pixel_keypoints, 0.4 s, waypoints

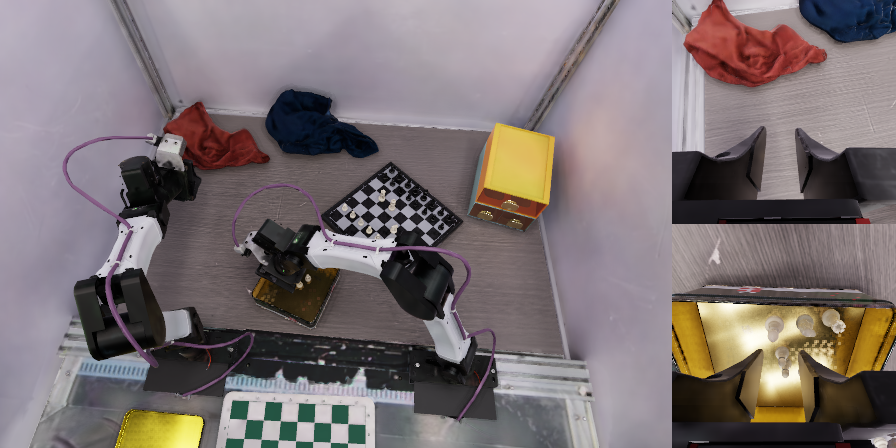R -118 139 1020, -36 32 87, 38 -80 46, 40. L -359 -116 1009, 20 -57 80, 97 21 -10, 32. Camera 991, 1 -49 -87

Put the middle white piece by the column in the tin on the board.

R467565499452587507455576490 L331469500365434500348428500
